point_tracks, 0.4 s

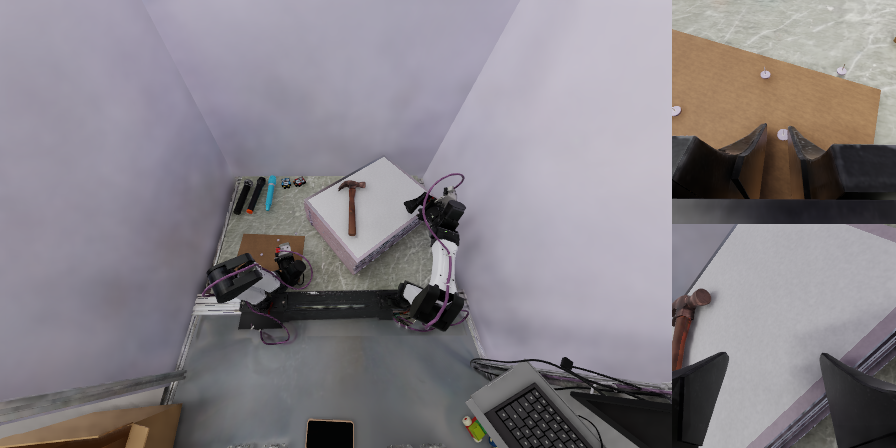R 338 -76 896, -18 -64 75, 84 29 46, 87. L -250 137 1012, -34 -69 64, 94 -26 21, 20. Camera 977, 3 -51 -86
0: (429.2, 224.0, 0.806)
1: (406.2, 202.0, 0.871)
2: (422.8, 210.2, 0.920)
10: (289.3, 273.0, 0.935)
11: (288.5, 251.1, 1.016)
12: (280.4, 253.5, 1.008)

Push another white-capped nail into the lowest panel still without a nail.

0: (429.2, 224.0, 0.806)
1: (406.2, 201.9, 0.871)
2: (422.8, 210.1, 0.920)
10: (289.8, 273.0, 0.935)
11: (289.8, 251.2, 1.018)
12: (281.9, 253.4, 1.011)
